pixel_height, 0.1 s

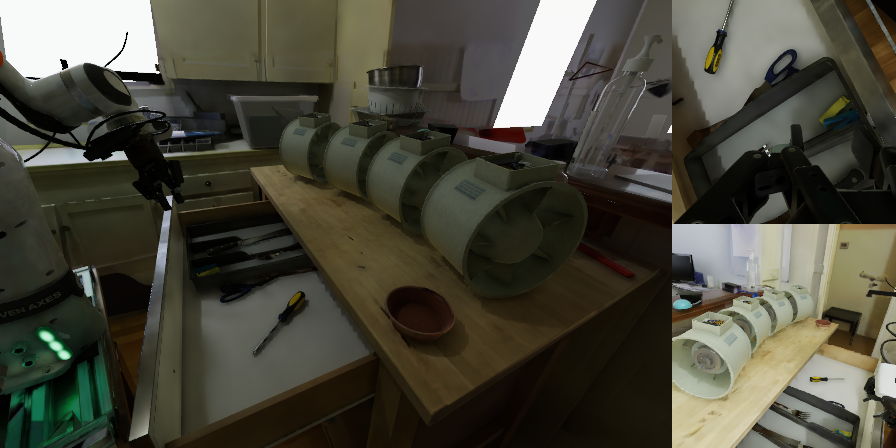R -413 287 657, 47 83 -29, -87 50 3, 42. Camera 321, 1 45 89, 100 -3 0

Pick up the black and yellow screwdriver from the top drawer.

R185206037501509512499
